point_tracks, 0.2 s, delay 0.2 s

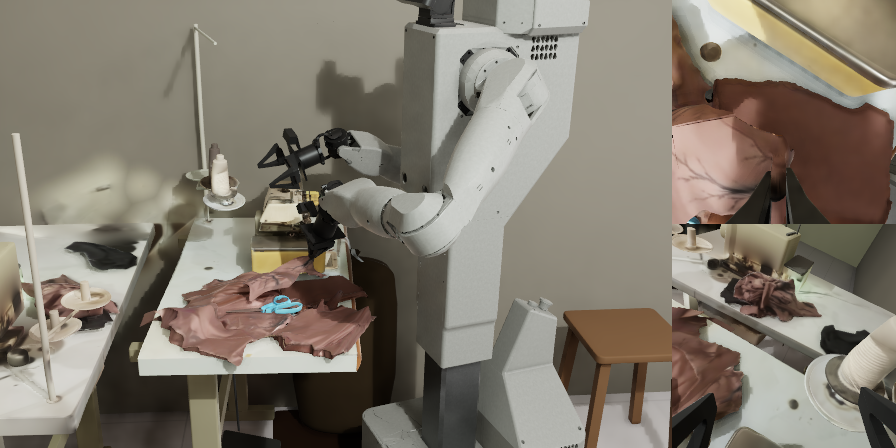R -183 -132 2094, -89 41 -17, -41 -60 69, 89. L -60 79 2040, -30 69 65, 81 -18 56, 9. Camera 886, 0 -94 -34
0: (308.2, 156.8, 2.115)
1: (275.1, 186.1, 2.056)
2: (260.8, 163.4, 2.131)
10: (326.6, 222.4, 1.961)
11: (317.6, 253.3, 2.048)
12: (308.5, 255.5, 2.031)

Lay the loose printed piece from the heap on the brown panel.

0: (307.8, 156.1, 2.114)
1: (274.7, 185.4, 2.055)
2: (260.4, 162.8, 2.130)
10: (349.8, 227.6, 1.989)
11: (340.3, 258.1, 2.075)
12: (334.0, 259.7, 2.064)
